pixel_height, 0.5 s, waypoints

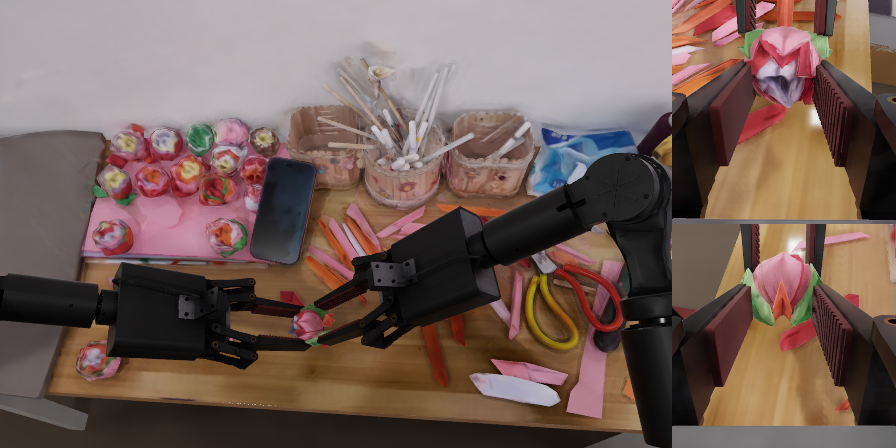R -61 670 219, -74 66 -9, -10 2 99, 37. L -104 685 215, 82 57 6, 11 -5 -99, 35. Camera 761, -7 88 46, 100 8 0

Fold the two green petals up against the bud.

R342319088500500500503 L297328076500500500499
